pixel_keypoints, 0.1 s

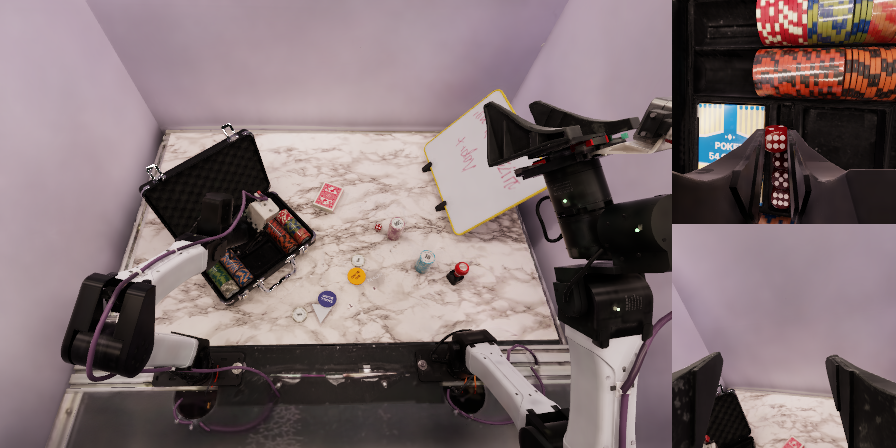R 236 -147 453, -26 -96 7, 88 -21 43, 83. L -214 27 945, 42 -18 89, 67 73 -17, 16. Camera 889, 2 -51 -86

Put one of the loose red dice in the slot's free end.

R711463499 L389532508423521509419512506
